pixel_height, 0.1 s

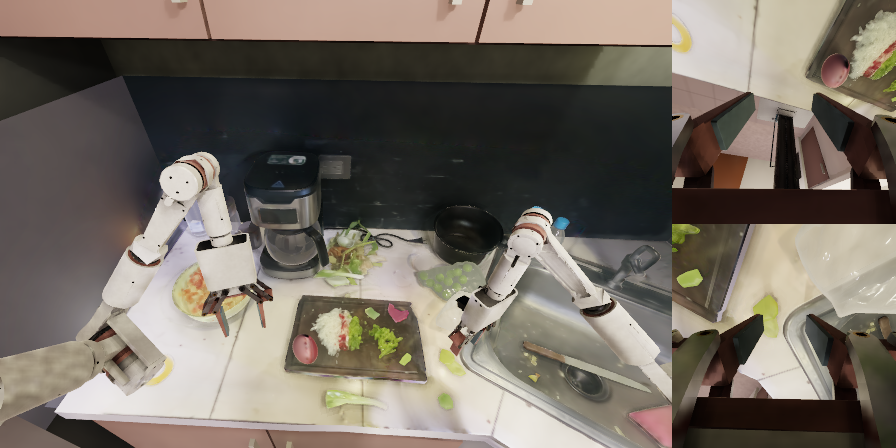R 296 631 335, -2 100 0, 88 2 48, 48. L -177 517 310, 7 97 -25, 96 0 27, 63. Base. Camera 843, 0 64 77, 100 0 0

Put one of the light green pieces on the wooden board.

R453346212501476498501 L245326326500500500501 B500500500
